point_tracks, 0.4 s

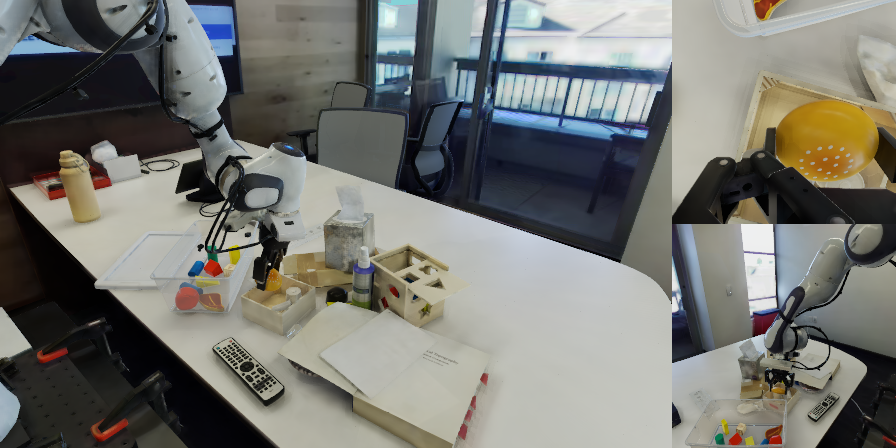R -167 135 1011, -22 84 50, 31 -43 85, 71. Camera 649, -1 -90 -43
0: (274.8, 238.9, 0.951)
1: (259.2, 289.4, 0.973)
2: (275.8, 269.2, 1.050)

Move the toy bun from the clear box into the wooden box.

0: (276.8, 251.1, 0.965)
1: (265.2, 295.5, 1.005)
2: (274.1, 283.8, 1.048)
